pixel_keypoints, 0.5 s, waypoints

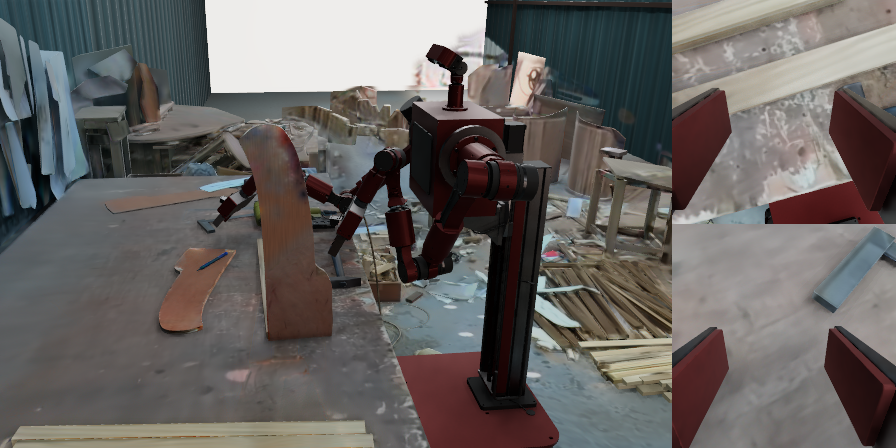R -418 -13 2248, -64 62 46, 34 -31 89, 52. L -2 66 1741, -46 81 37, 16 -33 93, 51. Camera 836, 0 -94 -34

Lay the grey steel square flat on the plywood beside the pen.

R395463514373490530393486524 L519483499500528497497540502
